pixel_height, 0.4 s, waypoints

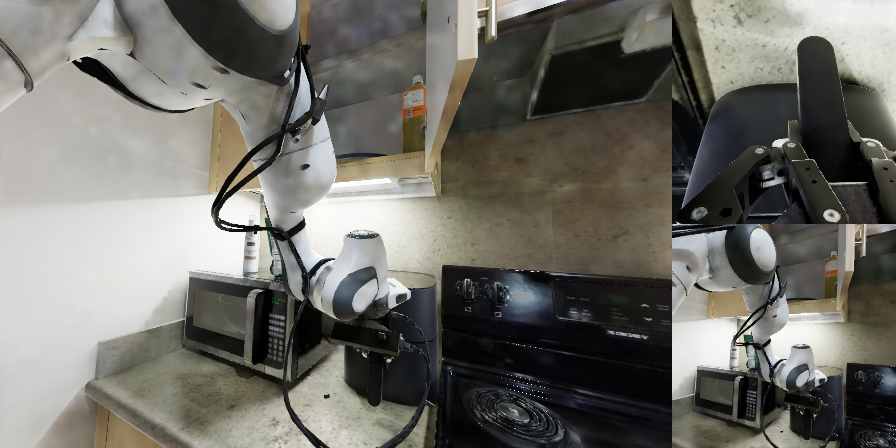R 112 288 611, 18 90 40, -92 0 40, 35. Camera 399, 0 -8 100, 100 -3 0

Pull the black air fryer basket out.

R371375111500502500465
